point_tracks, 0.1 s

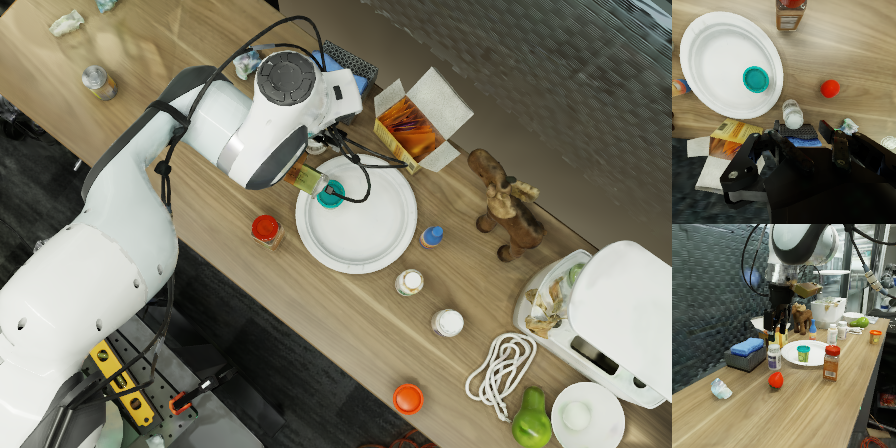R -47 -156 1128, 3 5 100, -87 -49 5, 66. Camera 1212, 0 -16 -99
0: (302.4, 115.5, 1.008)
1: (330.5, 142.9, 1.125)
2: (285.7, 118.1, 1.130)

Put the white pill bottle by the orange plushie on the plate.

0: (310.8, 101.4, 1.021)
1: (332.9, 141.3, 1.135)
2: (293.2, 110.7, 1.144)
